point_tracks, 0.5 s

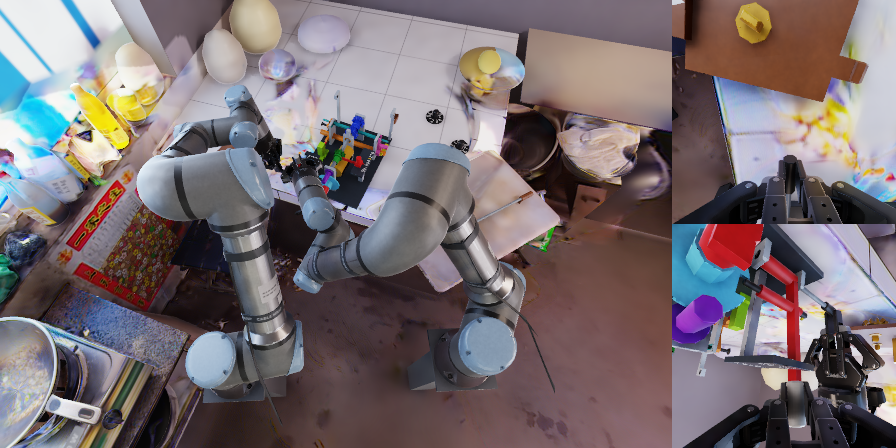R -121 -202 1138, -26 -59 76, -93 37 -3, 18. L -206 -199 1279, 25 54 80, 41 -81 41, 13. Camera 1068, -2 -47 -89
0: (305.0, 179.0, 1.047)
1: (303.2, 157.8, 1.139)
2: (291.9, 162.2, 1.138)
10: (263.9, 143.4, 1.182)
11: (280.0, 164.3, 1.286)
12: (275.5, 171.2, 1.272)

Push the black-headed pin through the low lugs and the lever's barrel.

0: (305.0, 179.0, 1.047)
1: (300.5, 158.8, 1.138)
2: (294.5, 161.1, 1.138)
10: (266.2, 144.1, 1.180)
11: (281.3, 166.3, 1.281)
12: (278.6, 170.5, 1.272)
